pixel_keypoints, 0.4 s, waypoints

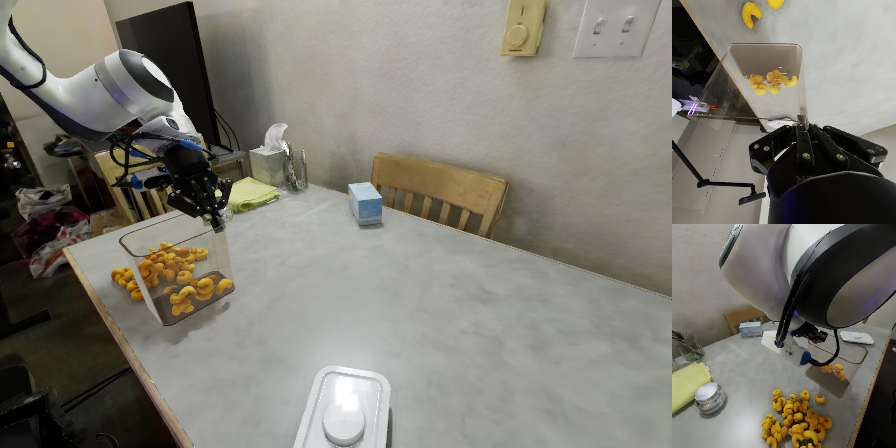R -223 2 626, 48 87 -11, 70 -31 65, 3. Camera 440, -4 -88 -46

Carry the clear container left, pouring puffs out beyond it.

R361436529385514532393510525
